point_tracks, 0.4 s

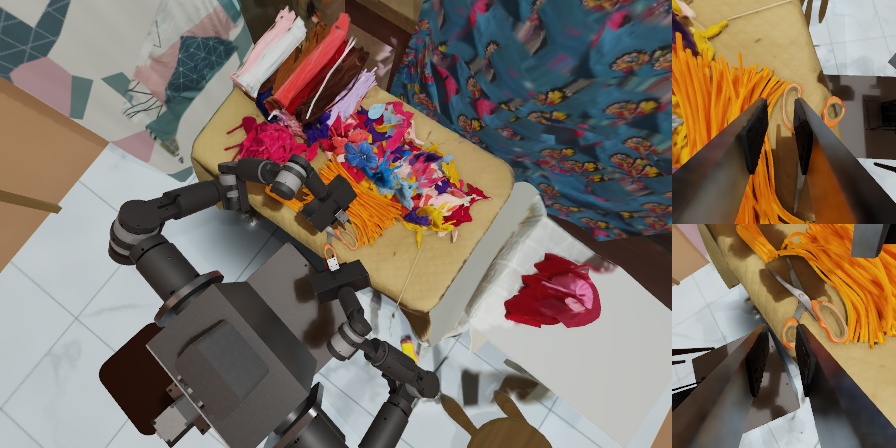R -19 117 1025, -25 -39 89, 94 -32 13, 21. L 28 -2 1041, 40 49 78, -70 71 -9, 20. Camera 1152, -1 -16 -99
0: (339.9, 282.1, 0.919)
1: (323.6, 263.5, 1.022)
2: (336.0, 259.0, 1.028)
10: (329.3, 203.2, 0.948)
11: (340.6, 227.9, 1.039)
12: (349.3, 219.1, 1.043)

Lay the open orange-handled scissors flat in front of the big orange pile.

done
